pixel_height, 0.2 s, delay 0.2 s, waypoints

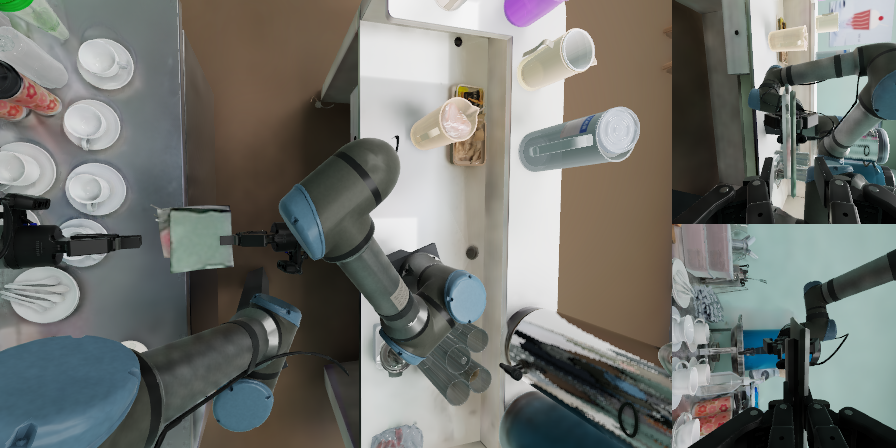R -94 714 -75, -97 -25 -1, 25 -97 0, 10. L -260 668 -69, 96 28 0, 28 -96 -1, 40. Camera 972, 23 97 -6, 97 -23 0

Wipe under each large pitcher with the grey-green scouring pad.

R225241264500500502492 L134241308499499497500
